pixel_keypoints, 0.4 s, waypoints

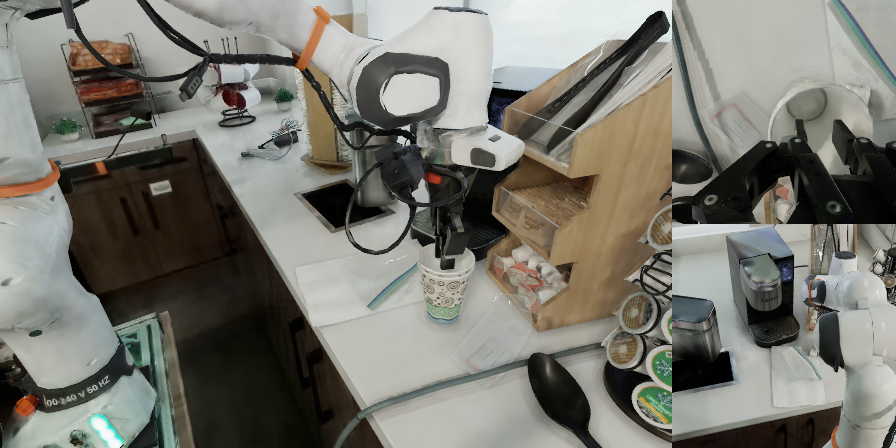R 173 50 616, 10 87 49, -3 -49 87, 29. Camera 488, -10 -87 -49

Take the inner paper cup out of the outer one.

R610445500615569482602530517
